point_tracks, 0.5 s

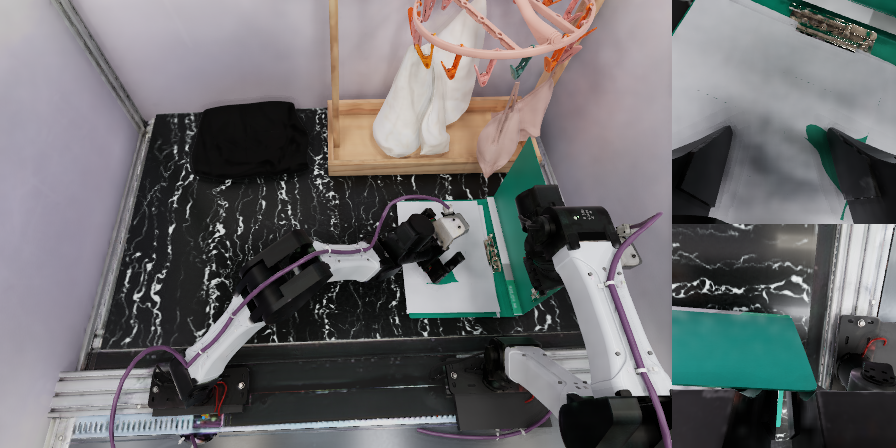R 395 110 744, 59 35 73, 9 87 -49, 6. L 255 63 961, 81 -10 58, 42 80 -44, 91. Camera 899, -1 -48 -88
0: (531.6, 264.8, 0.657)
1: (544.0, 275.9, 0.750)
2: (549.0, 289.0, 0.737)
10: (406.3, 257.3, 0.891)
11: (453.6, 269.1, 0.937)
12: (429.2, 231.4, 0.985)

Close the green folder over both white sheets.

0: (517.5, 265.6, 0.664)
1: (537.6, 277.5, 0.750)
2: (540.8, 287.5, 0.740)
10: (407.9, 260.6, 0.897)
11: (454.6, 272.9, 0.943)
12: (430.4, 235.1, 0.992)
